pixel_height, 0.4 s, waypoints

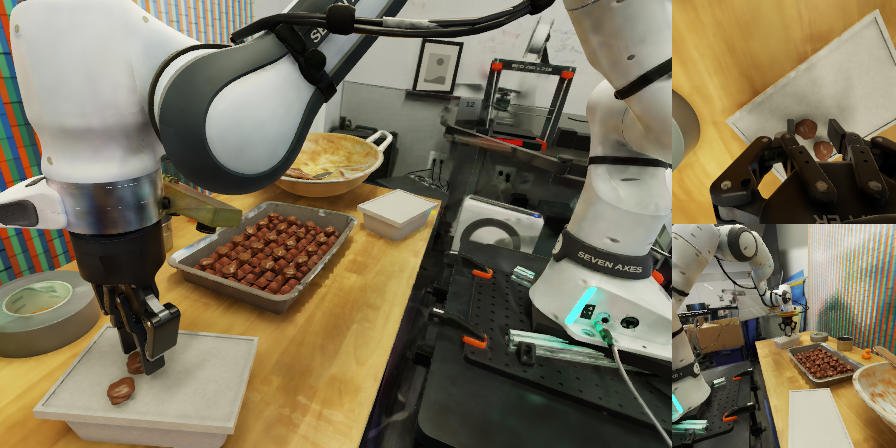R -183 333 310, 3 100 0, 80 -2 -60, 38. Camera 417, 5 44 90, 99 -11 0

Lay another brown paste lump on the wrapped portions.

R137358076500499504485
